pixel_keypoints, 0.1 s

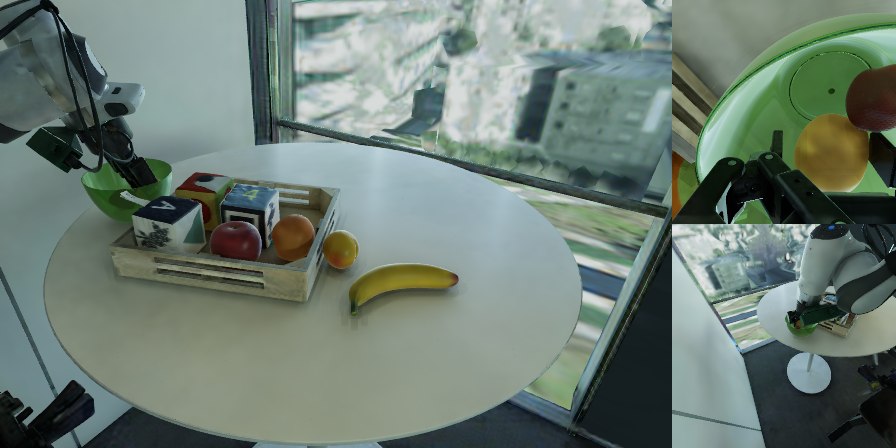R -363 -59 805, 20 70 69, -74 -35 57, 65. Camera 398, 3 -87 -50

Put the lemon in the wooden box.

R280380514324464516305446511
